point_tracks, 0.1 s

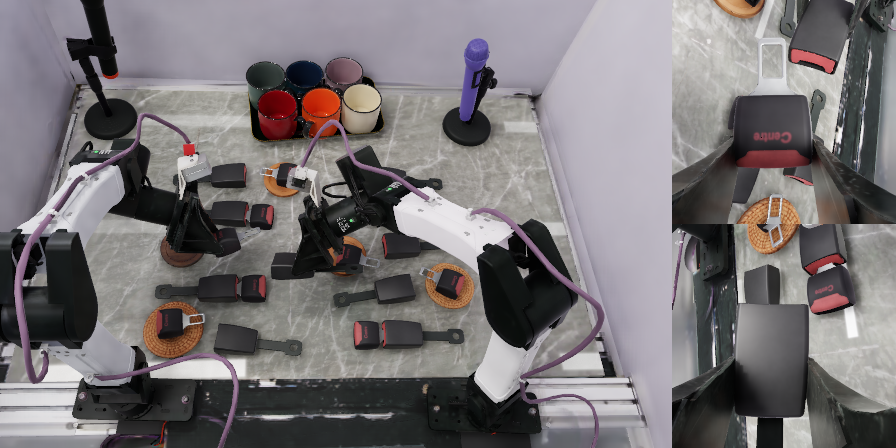R -65 60 904, -88 41 24, 5 -42 91, 49. L -209 24 897, 88 23 41, 27 45 -85, 51. Camera 963, 6 -49 -87
0: (359.7, 230.4, 0.875)
1: (296.6, 267.7, 0.873)
2: (301.3, 249.0, 0.936)
10: (145.7, 221.5, 0.848)
11: (218.2, 247.6, 0.867)
12: (215.1, 228.5, 0.927)

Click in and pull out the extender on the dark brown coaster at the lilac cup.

0: (340.6, 225.7, 0.899)
1: (280.8, 250.6, 0.928)
2: (283.0, 241.9, 0.948)
10: (137.0, 219.7, 0.874)
11: (205.9, 240.0, 0.920)
12: (204.9, 230.3, 0.941)
